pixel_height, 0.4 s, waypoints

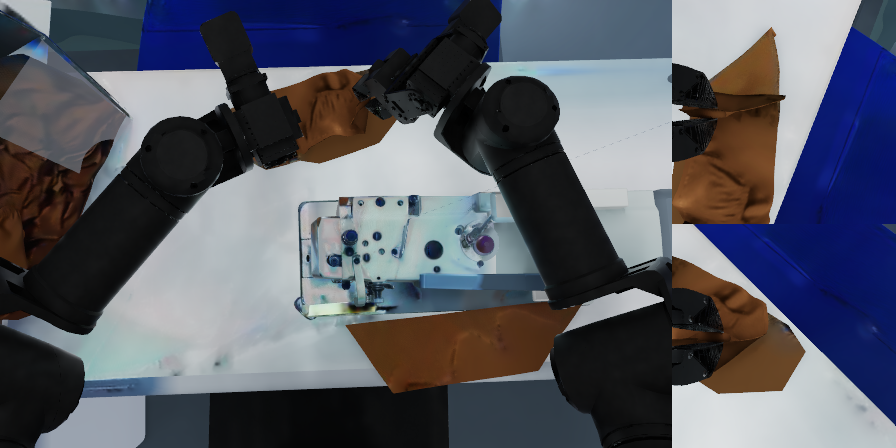R 70 794 282, -25 95 21, 71 33 -62, 9. L -78 788 229, -7 97 25, 92 -4 40, 9. Camera 862, 3 99 11, 100 -3 0

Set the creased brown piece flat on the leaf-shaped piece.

R366104060501502489491 L274134067503497501491
